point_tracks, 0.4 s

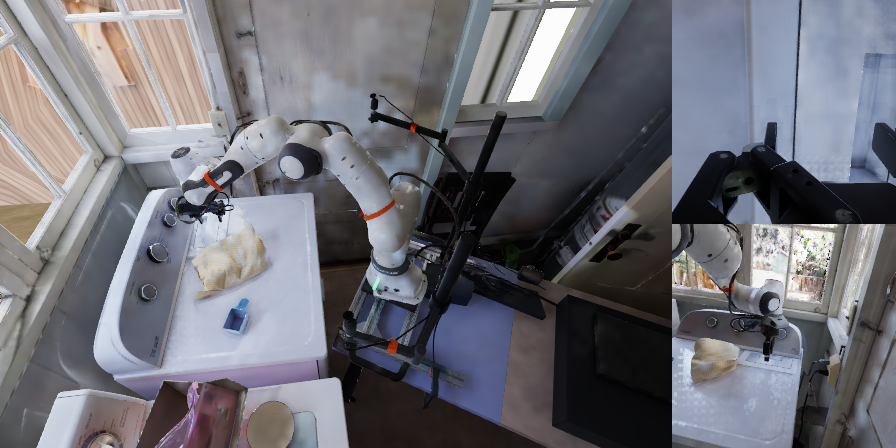R -507 -12 1335, 1 65 76, -99 10 -8, 73. Camera 1041, 0 -65 -76
0: (202.1, 200.2, 1.244)
1: (223.1, 219.8, 1.338)
2: (199.8, 222.1, 1.331)

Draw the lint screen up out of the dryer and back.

0: (203.1, 205.5, 1.268)
1: (223.4, 224.4, 1.363)
2: (200.5, 226.5, 1.355)
